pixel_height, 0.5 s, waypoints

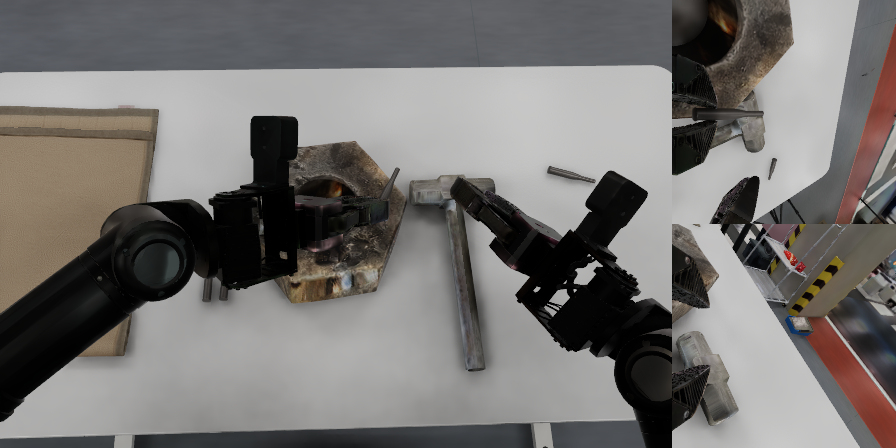R 202 745 397, -32 48 82, 80 60 -4, 54. L 71 748 373, 65 59 47, 76 -54 -36, 13. Camera 864, 2 91 42, 100 -2 0

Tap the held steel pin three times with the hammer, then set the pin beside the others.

R469225079500495474501 L369215104511514525487
